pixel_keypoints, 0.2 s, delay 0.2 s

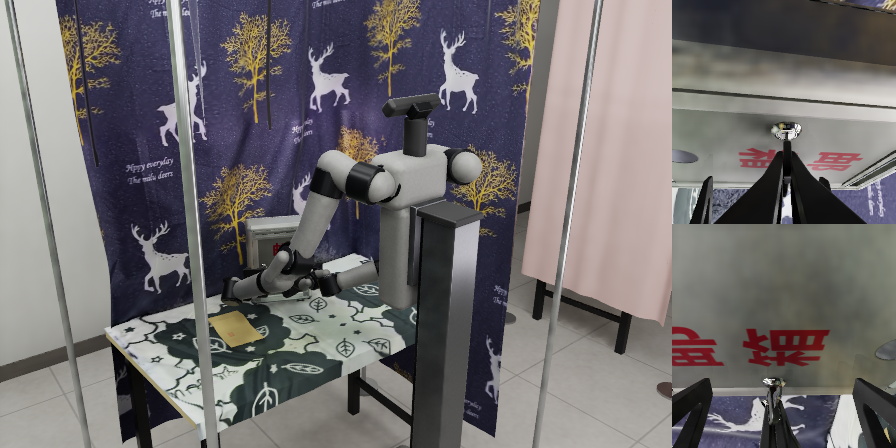R -186 154 1976, -67 -24 70, 1 94 33, 89. L -236 153 1963, 23 -42 88, -16 -91 -39, 4. Camera 959, 0 -94 -34

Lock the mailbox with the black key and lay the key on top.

R460583501438541499439590502 L417596500429566501430572499
